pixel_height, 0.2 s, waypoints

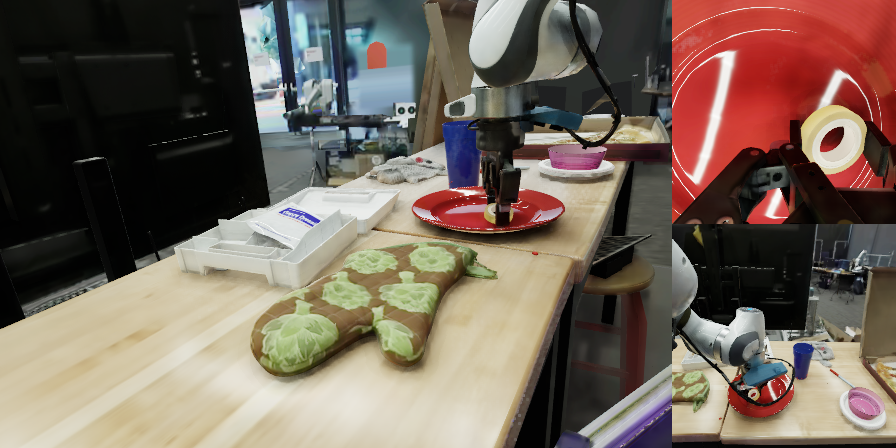R 256 251 701, 0 100 -2, -6 -2 -100, 48. Camera 270, -3 32 95, 100 9 0

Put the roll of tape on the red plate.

R490215018501502501460
